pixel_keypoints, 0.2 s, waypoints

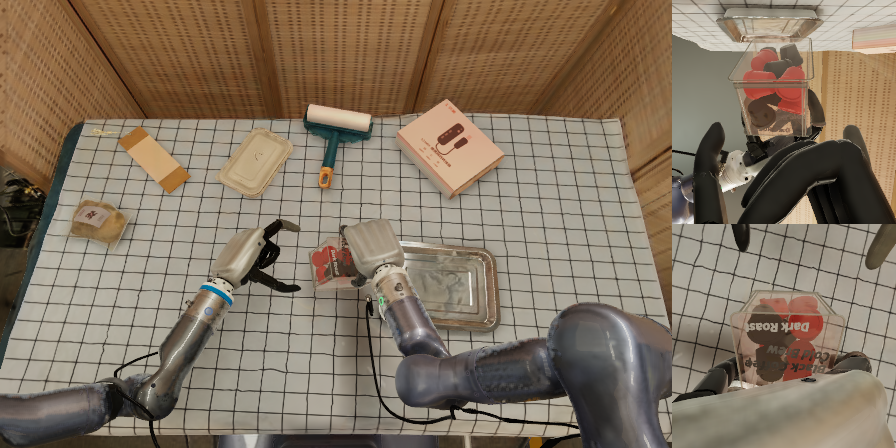R 31 71 753, -37 39 85, -18 -92 35, 68, tips -2 86 131, -8 142 144, -23 81 103, -33 82 79, -50 83 72. L -76 64 736, 97 4 24, -5 -93 36, 96, tips 23 68 139, 31 152 143, 35 78 87, 45 82 71, 57 84 57. Camera 857, 1 -37 -93

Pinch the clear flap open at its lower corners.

R556523496525571508523539488t500500500 L405549513470509510472596513
